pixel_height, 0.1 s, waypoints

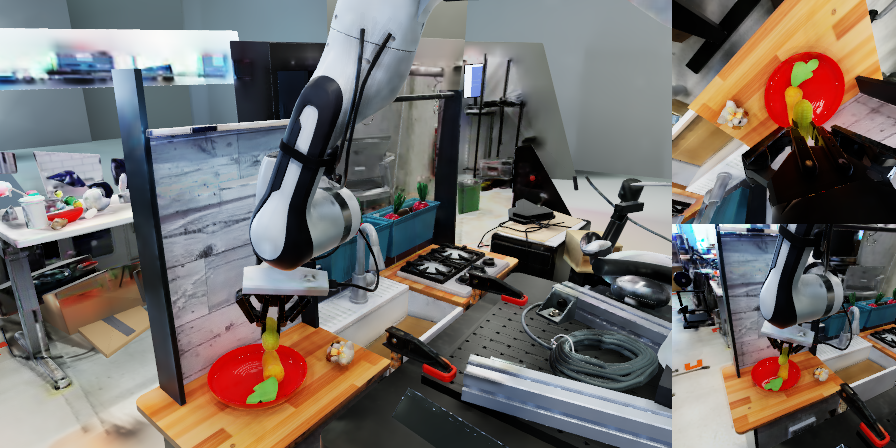R -122 439 727, -14 98 13, -97 -12 -20, 22. Camera 635, 0 30 95, 100 0 0

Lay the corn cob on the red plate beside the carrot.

R253346176501499500478
